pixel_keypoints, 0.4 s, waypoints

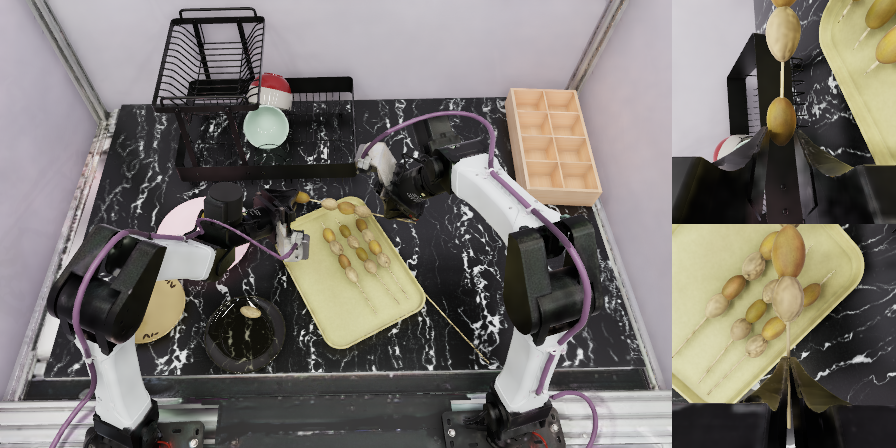R 100 -21 986, -61 25 75, 28 -82 50, 2. L -85 -50 1031, 78 -31 54, -5 83 55, 20. Camera 956, -1 -53 -85

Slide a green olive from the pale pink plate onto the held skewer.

R596455502547486502550477498 L414491495469478488469456490
